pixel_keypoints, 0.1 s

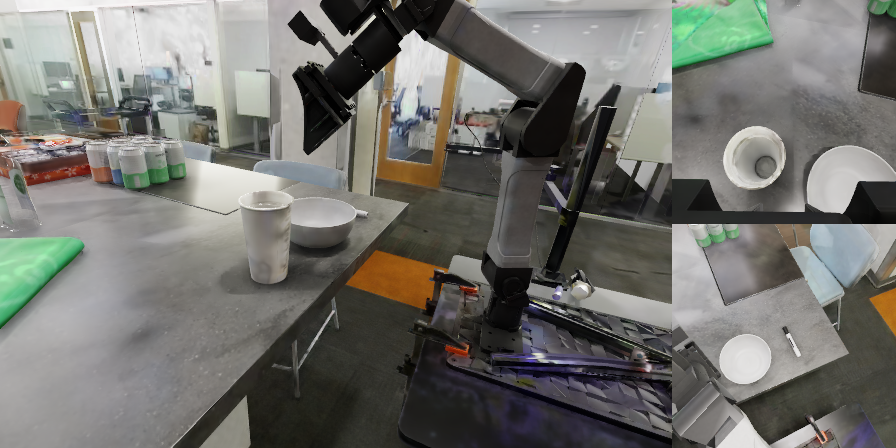R -37 -129 569, -74 57 37, 17 -37 91, 37. Camera 345, 5 -91 -40

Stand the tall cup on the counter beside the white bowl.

R534308503474388511482379502
